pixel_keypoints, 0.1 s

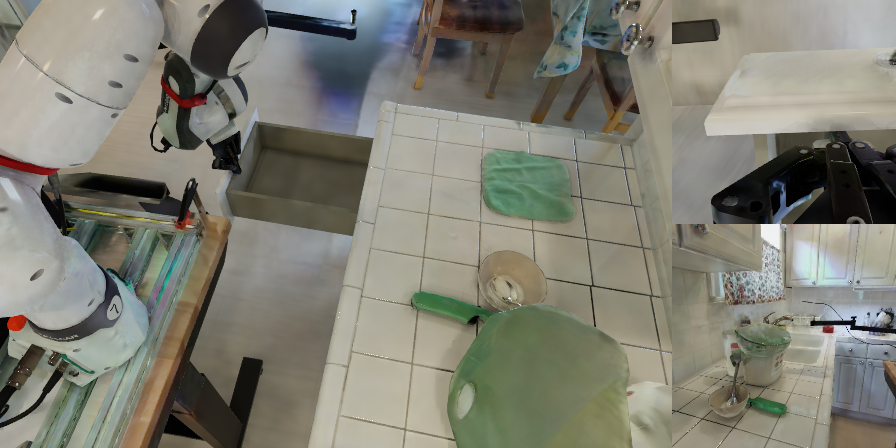R -254 -138 1170, 14 57 81, 23 -81 53, 0. Camera 831, 0 -56 -83

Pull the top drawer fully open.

R383365501399419503400414499
